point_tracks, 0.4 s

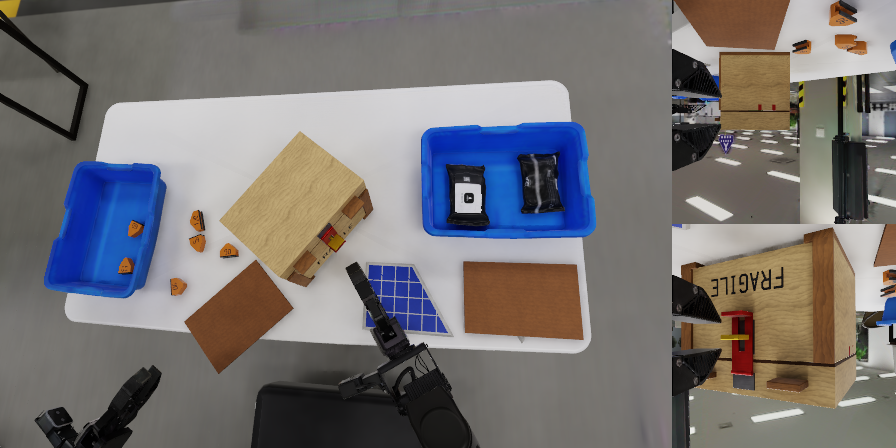R 37 91 748, -46 -84 29, -17 -24 -96, 23. L -355 287 734, 57 -82 10, -16 -24 -96, 23. Camera 855, -17 -24 -96
0: (386.0, 328.1, 0.713)
1: (356.4, 272.6, 0.769)
2: (353.5, 269.8, 0.728)
10: (108.6, 430.8, 0.721)
11: (141.2, 377.3, 0.713)
12: (155.6, 374.1, 0.754)

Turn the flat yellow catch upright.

0: (373.0, 307.6, 0.725)
1: (344.8, 254.3, 0.780)
2: (341.4, 250.7, 0.740)
10: (108.6, 430.8, 0.721)
11: (140.9, 377.3, 0.712)
12: (155.6, 374.0, 0.755)
